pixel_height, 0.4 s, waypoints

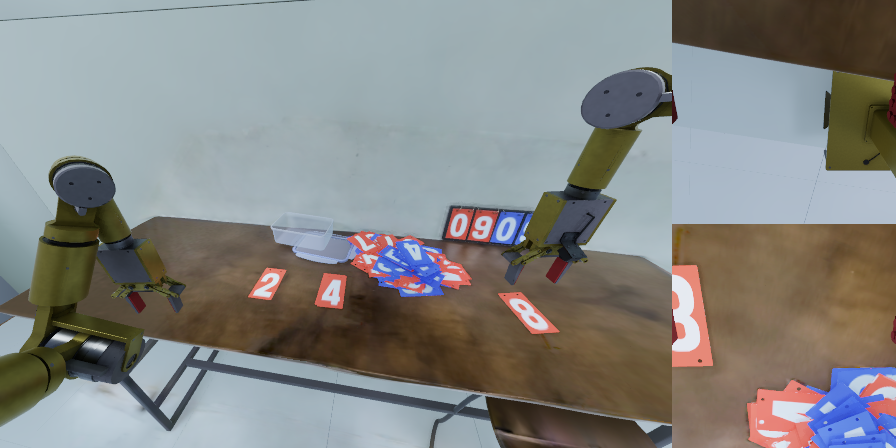R 416 363 361, 0 100 0, -100 0 -4, 83. L -441 470 379, 0 100 0, 100 0 1, 83. Base. Head 0 30. Camera 575, 0 51 86, 100 1 0

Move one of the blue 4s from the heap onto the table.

R530281213 B519505504
